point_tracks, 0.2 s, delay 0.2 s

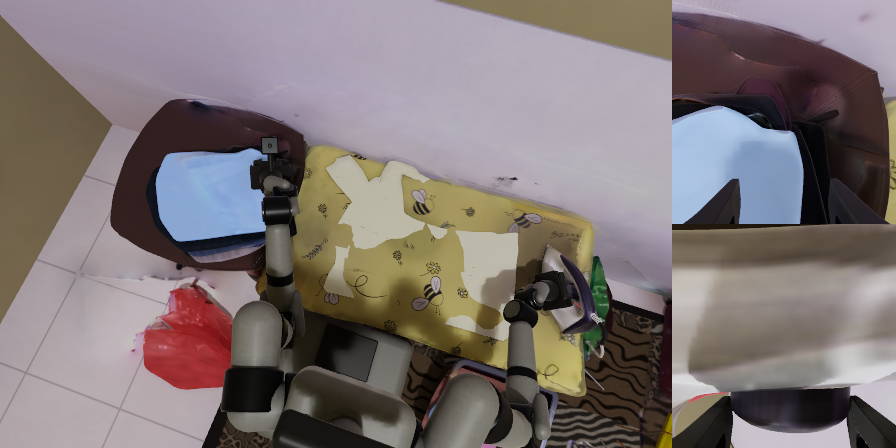R 671 195 1102, 88 11 45, -7 -93 36, 49. L -181 -168 1040, -18 -57 80, 98 -5 18, 38. Camera 1181, 0 -28 -96
0: (542.3, 290.4, 1.048)
1: (572.3, 303.7, 1.090)
2: (565.5, 280.0, 1.114)
10: (271.5, 183.7, 0.944)
11: (280.3, 162.0, 1.045)
12: (258.8, 162.5, 1.035)

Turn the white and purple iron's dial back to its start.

0: (541.2, 281.0, 1.055)
1: (568.9, 300.6, 1.094)
2: (567.6, 280.9, 1.114)
10: (271.5, 183.7, 0.944)
11: (280.5, 162.0, 1.046)
12: (258.7, 162.5, 1.035)
